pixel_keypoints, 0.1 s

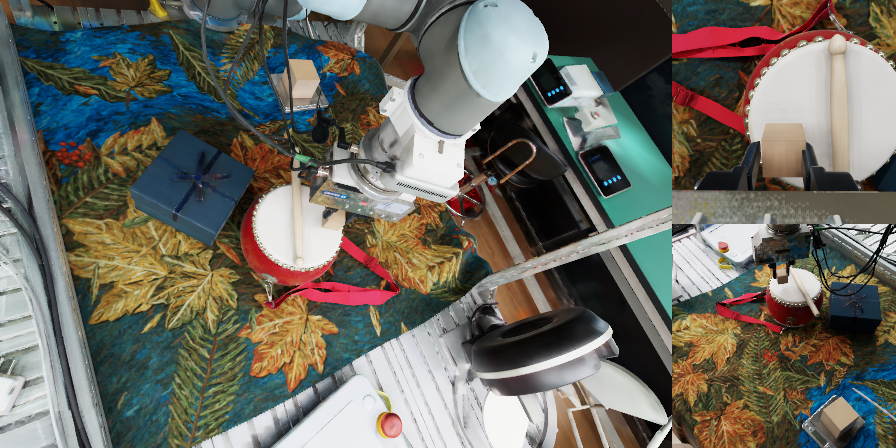R -1 -14 614, -40 39 83, -92 -20 -35, 30. Camera 668, 40 -39 -83

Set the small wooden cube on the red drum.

R527444529501496516490492533
